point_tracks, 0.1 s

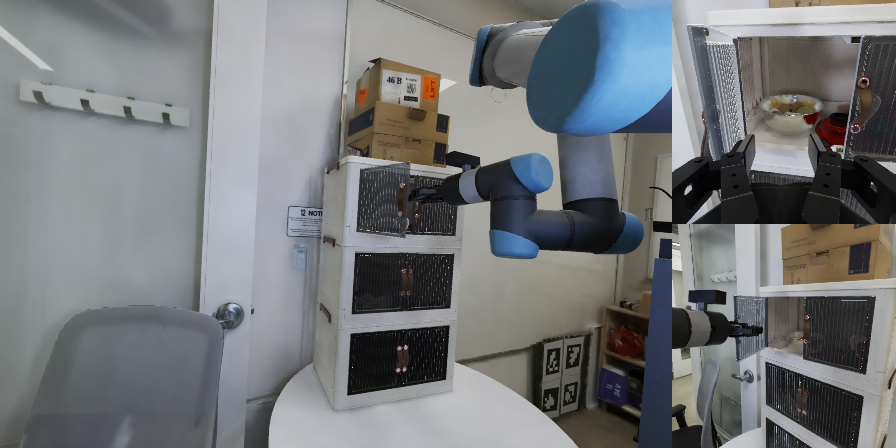R 227 -69 743, -47 9 88, 88 4 47, 48. Camera 628, 6 -100 -3
0: (455.9, 190.5, 0.638)
1: (409.1, 198.1, 0.727)
2: (427.2, 200.2, 0.759)

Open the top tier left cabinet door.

0: (449.7, 189.9, 0.622)
1: (402.6, 197.9, 0.711)
2: (421.4, 200.1, 0.743)
